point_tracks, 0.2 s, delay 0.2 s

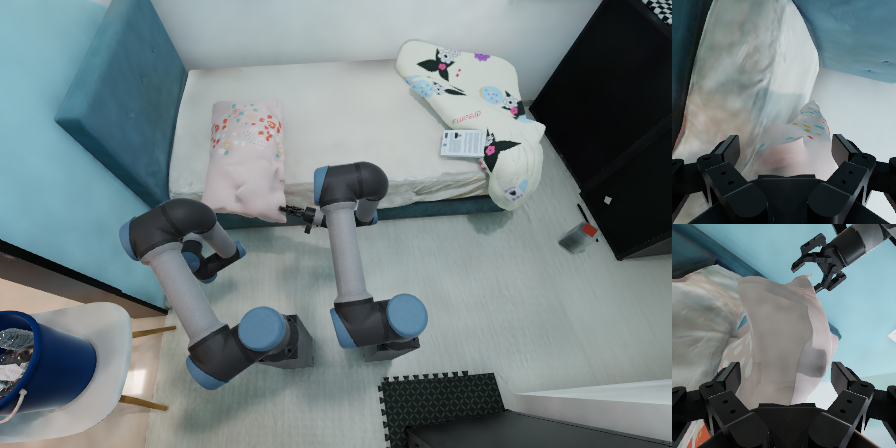R -249 -76 1407, -96 -27 -6, 2 15 -99, 84. L -601 -54 1351, -14 -73 67, -31 -61 -73, 85. Camera 1231, -1 -46 -89
0: (307.1, 214.5, 1.414)
1: (283.6, 206.4, 1.459)
2: (280.1, 208.6, 1.356)
10: (195.5, 232.0, 1.270)
11: (192.3, 203.9, 1.312)
12: (207.4, 219.2, 1.389)

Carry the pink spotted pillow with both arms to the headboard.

0: (305.6, 213.7, 1.413)
1: (282.2, 205.5, 1.457)
2: (278.5, 207.7, 1.354)
10: (195.7, 230.5, 1.275)
11: (192.6, 202.6, 1.317)
12: (207.6, 217.9, 1.393)
